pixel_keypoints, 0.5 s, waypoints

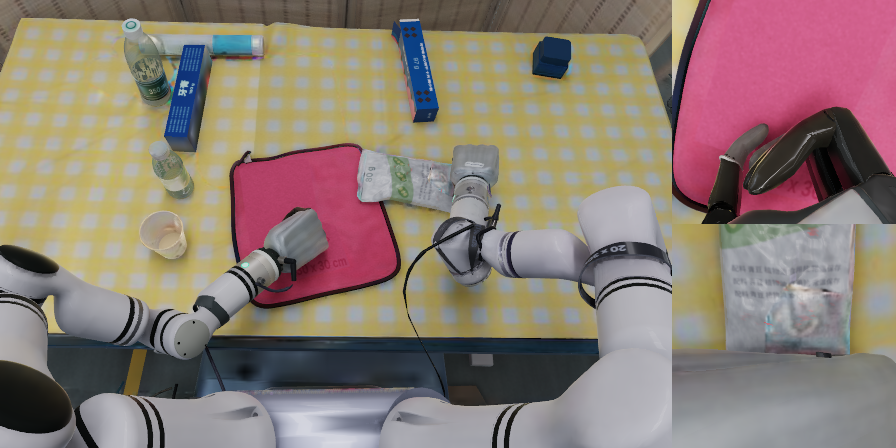R 243 -71 957, -13 38 92, 15 -91 40, 57, tips -16 91 128, -25 138 137, -30 87 92, -42 91 72, -59 88 68. L -81 35 904, -17 17 97, 85 -47 23, 29, tips 5 94 117, 25 119 137, 32 81 94, 39 80 74, 53 87 60. Camera 855, 4 -40 -92

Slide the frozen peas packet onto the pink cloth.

R634395505611465505610418503t500500500i500500500 L463516502466521501446538502
